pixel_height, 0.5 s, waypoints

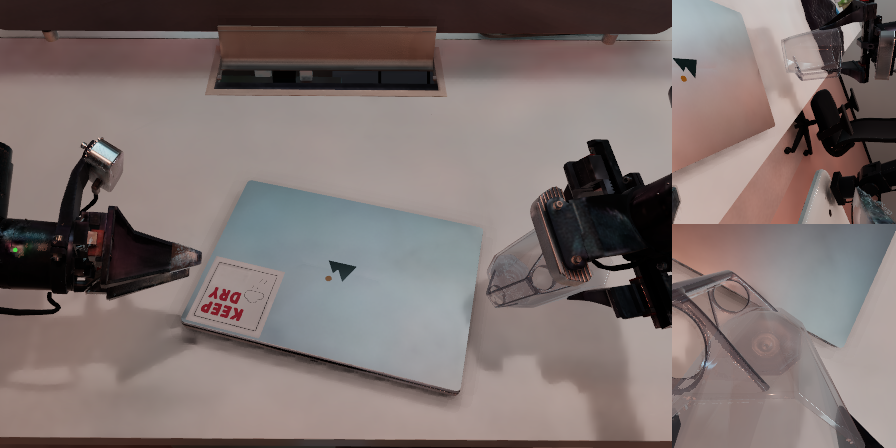R 228 461 317, -39 89 24, -20 -33 92, 75. L -141 429 286, 94 31 14, 34 -85 -40, 86. Camera 603, 0 79 61, 100 0 0

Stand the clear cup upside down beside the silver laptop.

R479262174542472551485 L208266193457486484501
